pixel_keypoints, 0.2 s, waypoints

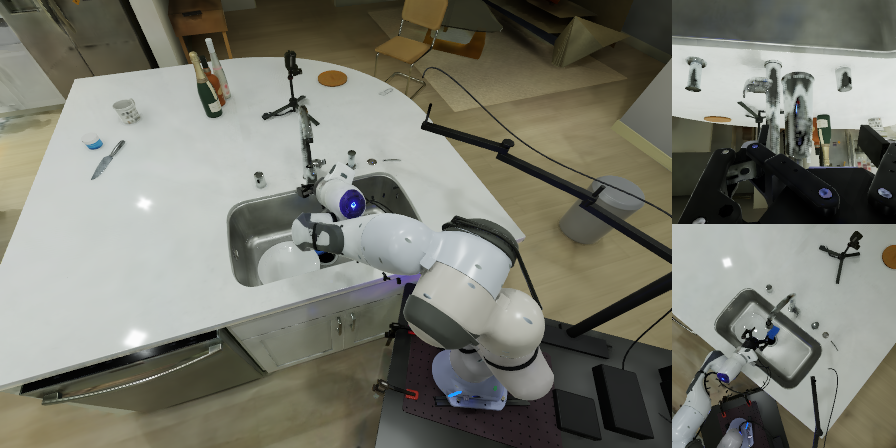R -72 -140 1051, -33 -28 90, -92 31 -24, 87. Camera 978, 0 -60 -80

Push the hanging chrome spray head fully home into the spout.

R487444540489429533465440537
